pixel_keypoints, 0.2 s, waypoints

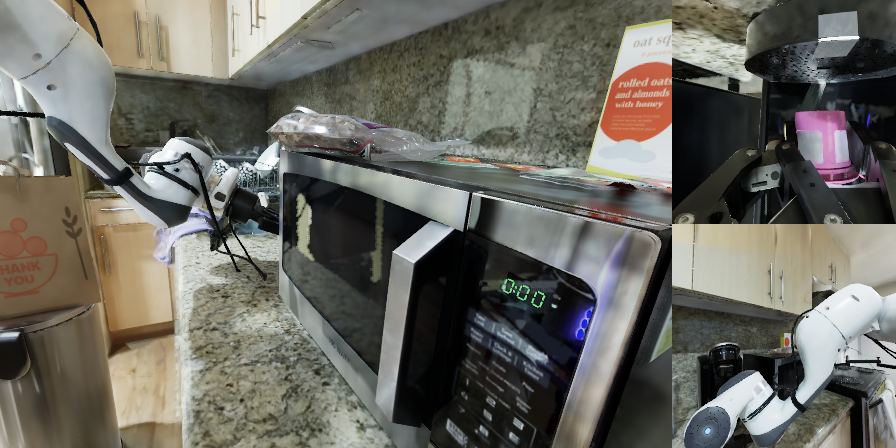R -92 16 783, 89 41 21, -10 -27 96, 40. Camera 321, 6 -96 -27

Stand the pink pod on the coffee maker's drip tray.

R418496520464528541464524493
